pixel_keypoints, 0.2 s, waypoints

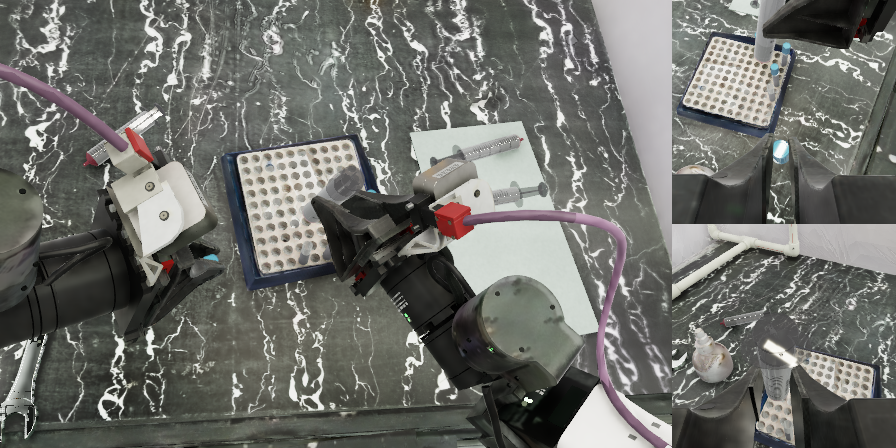R -1 -23 545, -58 -79 22, 78 -46 42, 21. L -104 28 494, 74 -23 63, 49 83 -28, 14. Camera 703, 14 -40 -90

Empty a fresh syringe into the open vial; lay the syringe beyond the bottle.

R518533503424426558440419550 L224622498378568506368538498
